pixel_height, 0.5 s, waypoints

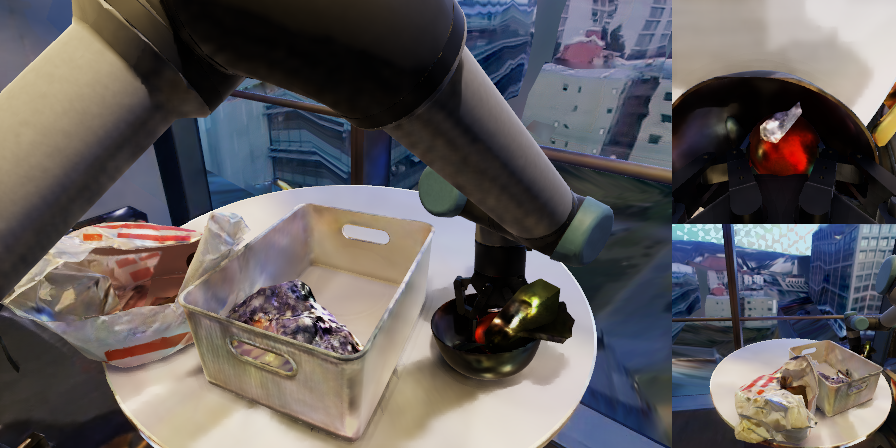R 251 477 512, 0 95 -30, 90 -13 -41, 53. Camera 534, -1 47 89, 100 2 0

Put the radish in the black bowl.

R495340048499500501460
